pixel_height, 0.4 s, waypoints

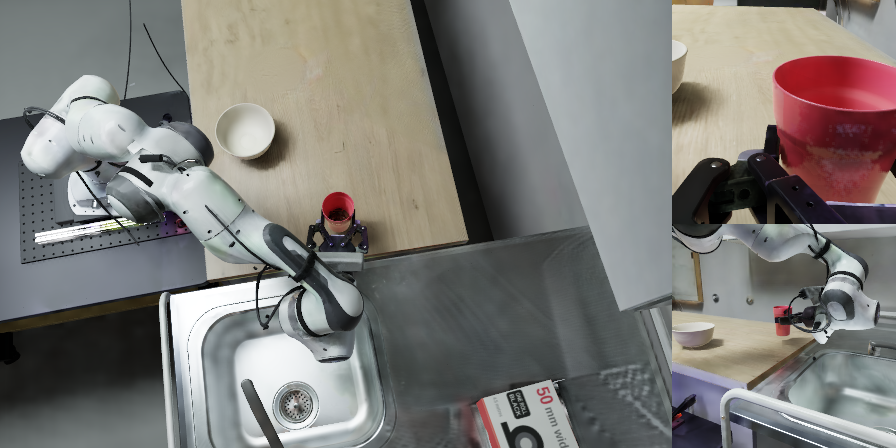R 5 1246 433, 3 16 99, 100 -2 -3, 67. Camera 1342, 0 95 31, 100 0 0

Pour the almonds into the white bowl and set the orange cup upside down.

R337212099502499503460
